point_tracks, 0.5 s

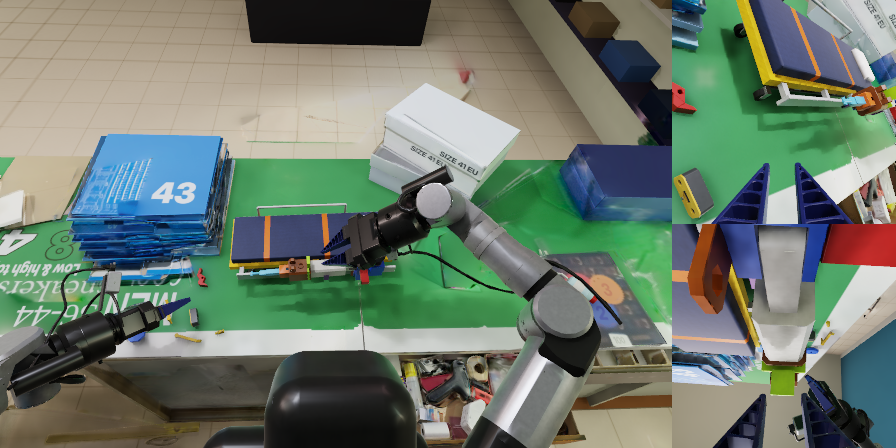R -22 74 861, -76 40 52, 10 85 -51, 27. L -333 167 852, 64 -29 71, 68 -21 -70, 20. Camera 922, 4 -59 -81
0: (369.4, 236.7, 0.799)
1: (325.1, 248.1, 0.873)
2: (326.9, 267.0, 0.849)
10: (128.0, 326.7, 0.767)
11: (187.7, 299.7, 0.838)
12: (180.4, 301.1, 0.866)

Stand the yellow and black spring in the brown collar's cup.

0: (369.3, 236.7, 0.799)
1: (325.1, 248.3, 0.873)
2: (326.9, 266.9, 0.849)
10: (129.2, 326.5, 0.786)
11: (191.5, 321.4, 0.855)
12: (184.0, 310.7, 0.884)
